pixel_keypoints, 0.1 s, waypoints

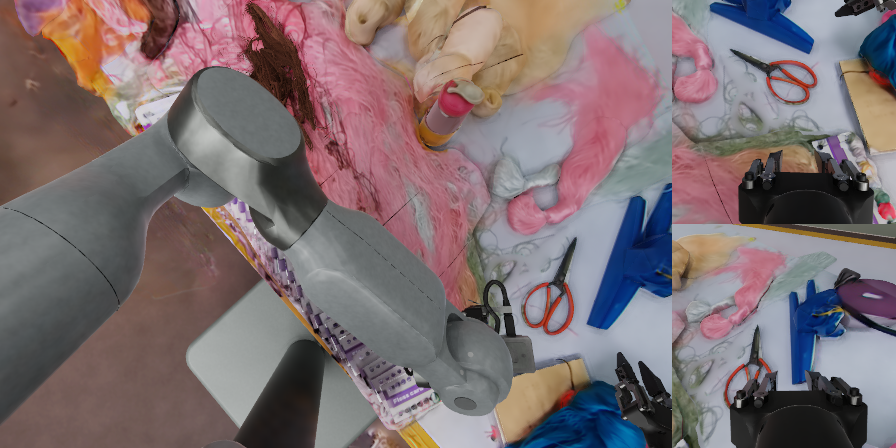R 502 236 597, 27 -55 79, 92 39 -5, 38. L 278 191 655, 48 9 87, 10 98 -16, 45. Camera 760, 0 -12 -99

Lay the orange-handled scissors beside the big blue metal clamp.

R825813501775696501811718501 L633667422646674435640621434
